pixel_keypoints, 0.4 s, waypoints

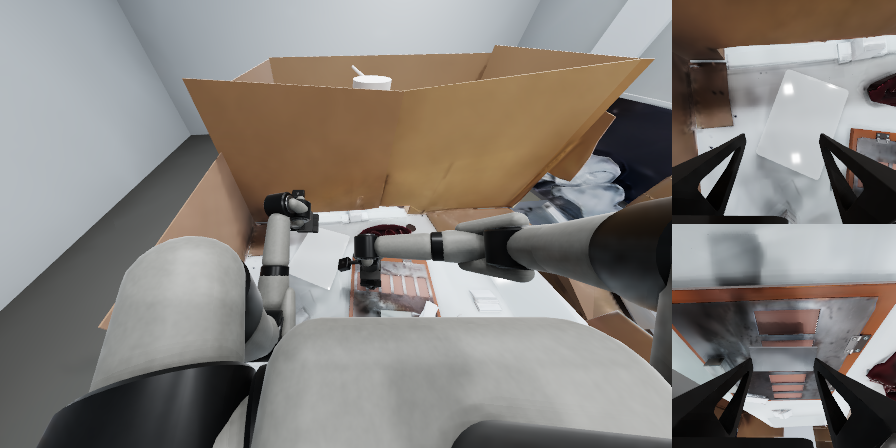R 131 197 686, 19 69 70, 14 -73 67, 73. L -127 12 700, 0 25 97, 100 0 0, 89. Base. Camera 693, -1 -69 -72

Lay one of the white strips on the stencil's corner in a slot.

R528554515531597519532567508 L459491500481505500452505500 B500500500
